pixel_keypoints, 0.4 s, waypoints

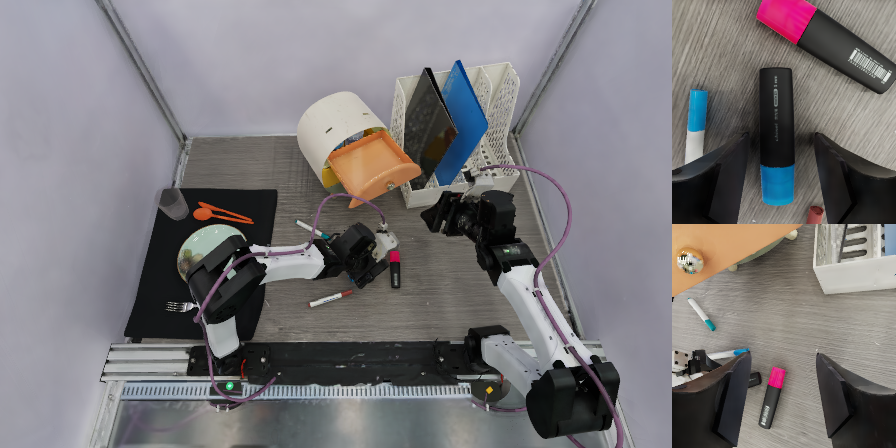R 241 -26 894, -37 -49 79, 91 -3 42, 54. L 86 125 1015, 58 12 81, 48 75 -45, 53. Camera 963, -3 -50 -87

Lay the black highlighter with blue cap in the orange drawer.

R631522500585484498611484502 L508566507539585505524550508
